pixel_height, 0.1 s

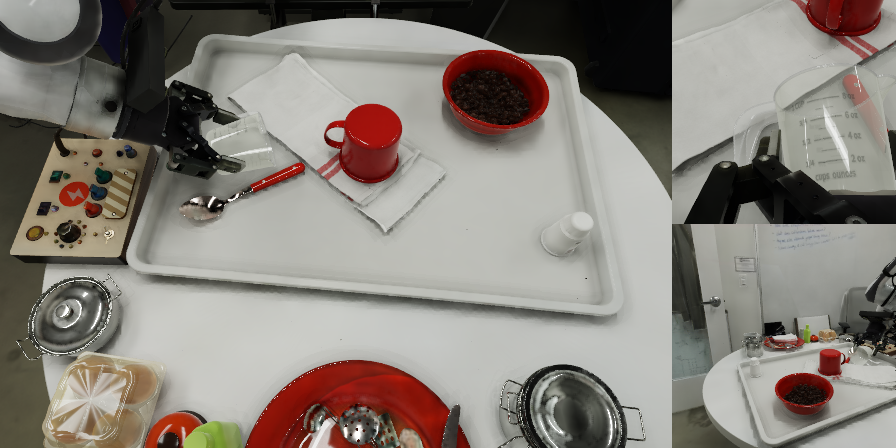R -144 509 390, 76 64 14, 18 1 -98, 73. Camera 557, 0 89 45, 100 0 0

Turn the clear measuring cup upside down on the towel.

R239140059499499503460
